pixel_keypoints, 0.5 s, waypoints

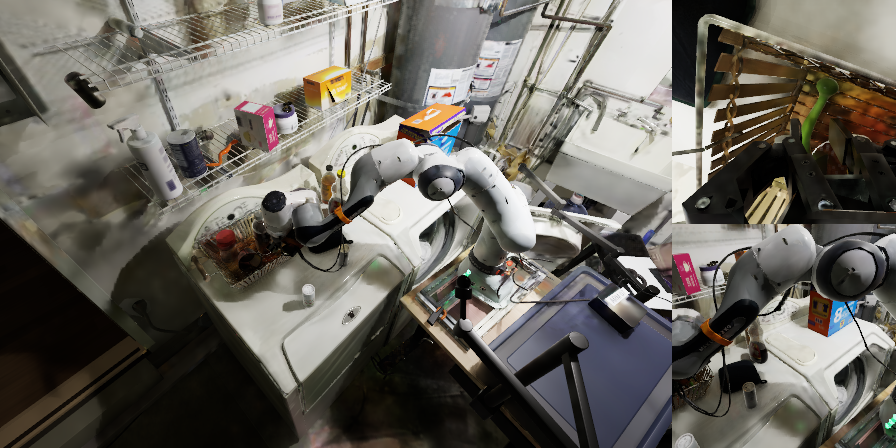R -205 75 1199, -9 40 91, -54 75 -39, 26. Camera 988, 2 -67 -74

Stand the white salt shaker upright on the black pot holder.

R453501404456518410450529411
